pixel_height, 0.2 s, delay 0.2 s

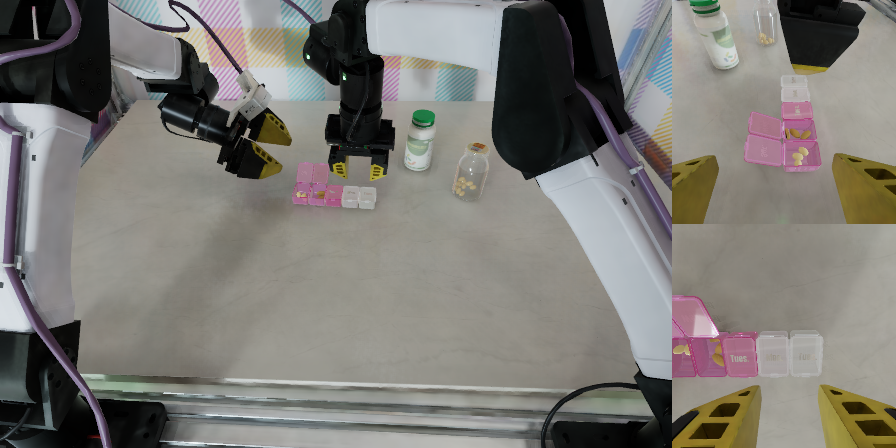R 31 406 546, 1 99 13, 99 1 -12, 34. L -99 397 592, 90 43 -10, -12 2 -99, 73. Camera 479, -1 69 72, 100 1 0

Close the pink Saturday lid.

R359175070500500498501 L279153086496500500499
